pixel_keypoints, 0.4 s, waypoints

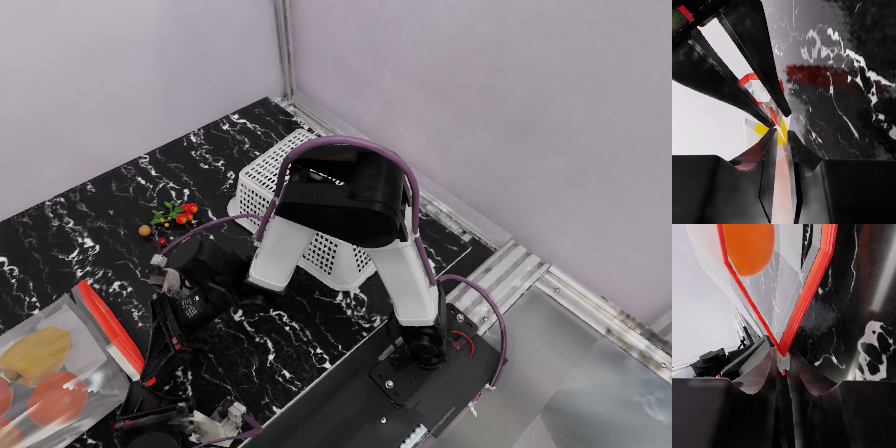R -286 226 662, -80 60 5, 32 35 88, 9. L -293 250 644, -24 -51 83, 6 84 53, 9. Camera 698, 0 -64 -77

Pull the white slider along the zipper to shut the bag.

R377647494311716500320717488 L293860499308754495304741503
